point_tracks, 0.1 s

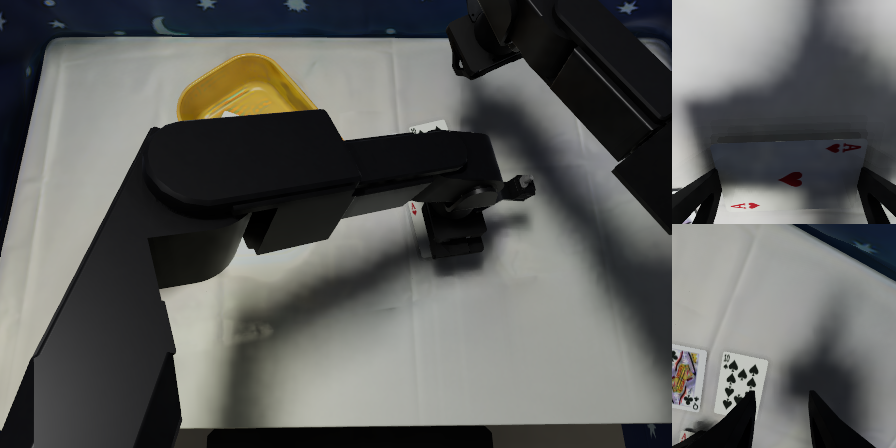R 178 -214 718, -12 10 99, 89 -42 15, 33. L 140 0 759, -5 36 93, 17 92 -34, 85. Camera 734, 0 -32 -95
0: (508.9, 19.2, 0.599)
1: (452.8, 69.9, 0.714)
2: (486.8, 54.8, 0.722)
10: (458.8, 187.9, 0.647)
11: (445.1, 258.9, 0.741)
12: (427.3, 190.0, 0.777)

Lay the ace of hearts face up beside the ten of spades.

0: (508.9, 19.2, 0.599)
1: (452.2, 70.1, 0.714)
2: (487.4, 54.5, 0.722)
10: (459.6, 188.0, 0.647)
11: (448.4, 264.7, 0.738)
12: (427.2, 186.1, 0.779)
